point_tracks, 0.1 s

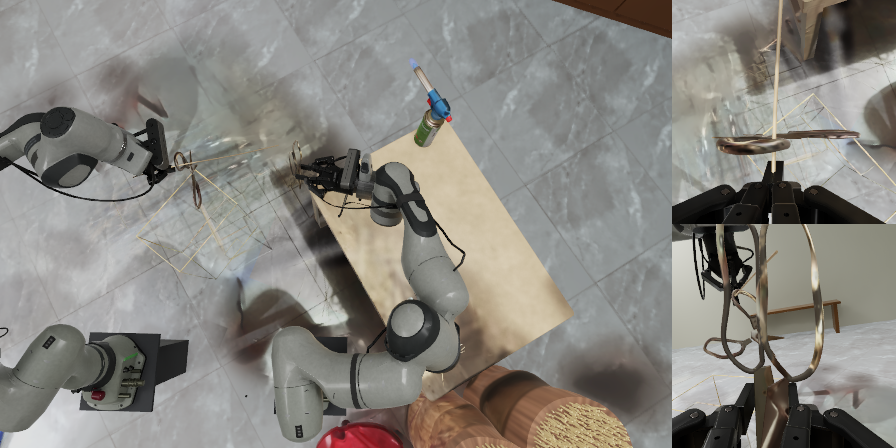R -104 -157 1200, -97 -22 10, 24 -91 34, 31. L -465 -154 1118, 25 14 96, 20 96 -19, 2. Camera 1347, 0 -20 -98
0: (340.1, 180.1, 1.188)
1: (298.9, 179.2, 1.191)
2: (303.6, 164.6, 1.209)
10: (138.7, 156.1, 1.003)
11: (170.2, 172.9, 1.116)
12: (169.3, 165.4, 1.120)

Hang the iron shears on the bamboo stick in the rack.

0: (338.0, 179.9, 1.184)
1: (298.2, 173.2, 1.190)
2: (300.2, 167.4, 1.197)
10: (138.6, 156.1, 1.003)
11: (170.1, 172.5, 1.116)
12: (169.3, 165.7, 1.120)
